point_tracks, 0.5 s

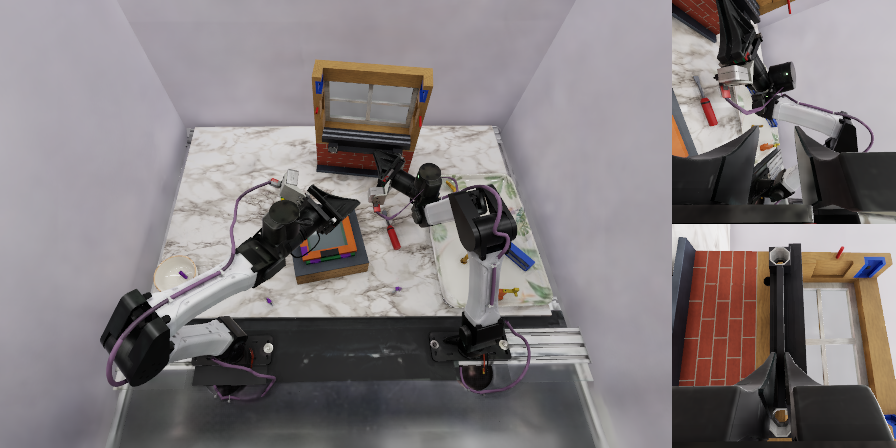R 119 -203 1032, -81 -52 25, 1 -44 -90, 8. L 30 -43 813, 65 -59 48, 33 -34 -88, 40. Camera 949, 0 -50 -87
0: (411.8, 175.0, 1.002)
1: (376.0, 158.0, 1.044)
2: (377.0, 152.2, 1.019)
10: (314.0, 237.1, 0.756)
11: (353.9, 200.4, 0.787)
12: (344.6, 210.5, 0.840)

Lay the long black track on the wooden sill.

0: (411.3, 175.2, 1.009)
1: (375.8, 158.2, 1.051)
2: (376.5, 153.9, 1.033)
10: (314.1, 237.3, 0.756)
11: (353.9, 200.5, 0.787)
12: (344.5, 210.6, 0.840)
